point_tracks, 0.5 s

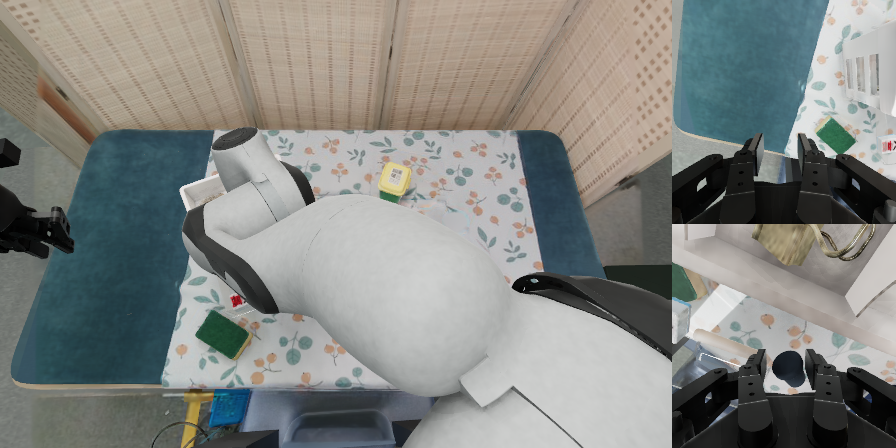R -90 98 745, 16 67 72, 69 -60 40, 36. L -446 35 562, 2 44 90, 97 -21 9, 32. Camera 872, -1 -43 -90
0: (276.2, 233.5, 0.658)
1: (282.5, 280.3, 0.733)
2: (302.6, 262.6, 0.756)
10: (-18.3, 210.2, 0.454)
11: (68.0, 242.8, 0.565)
12: (33.6, 249.9, 0.560)

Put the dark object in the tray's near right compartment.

0: (277.3, 233.8, 0.656)
1: (283.5, 280.7, 0.732)
2: (303.6, 262.8, 0.755)
10: (-18.4, 210.2, 0.454)
11: (68.0, 242.8, 0.565)
12: (33.5, 249.9, 0.560)
